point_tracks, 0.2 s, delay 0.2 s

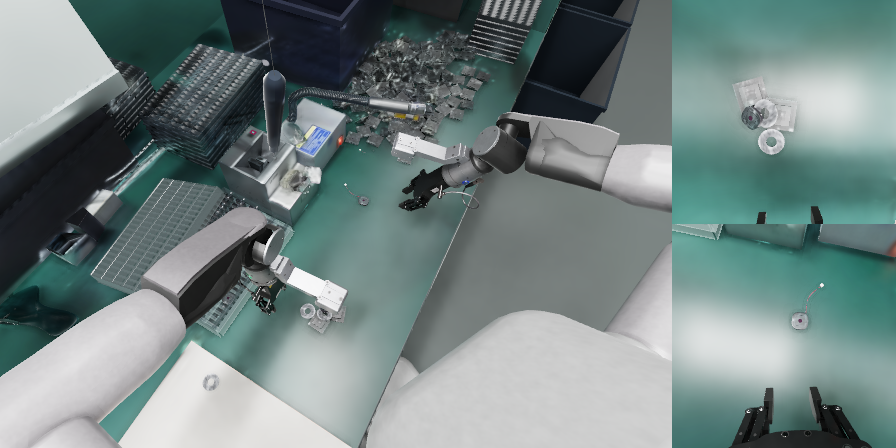R 164 -62 922, -48 28 83, 29 -84 46, 34. L -123 151 826, 1 48 88, -41 80 -43, 44. Camera 879, 0 -48 -88
0: (443.3, 177.7, 0.822)
1: (404.3, 207.0, 0.909)
2: (409.1, 188.1, 0.934)
10: (267.7, 275.8, 0.721)
11: (269.6, 310.6, 0.813)
12: (284.0, 283.5, 0.840)

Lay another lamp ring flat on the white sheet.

0: (443.3, 177.7, 0.822)
1: (404.3, 207.2, 0.909)
2: (409.1, 188.0, 0.934)
10: (289.5, 279.1, 0.726)
11: (289.1, 313.4, 0.818)
12: (302.4, 286.0, 0.846)
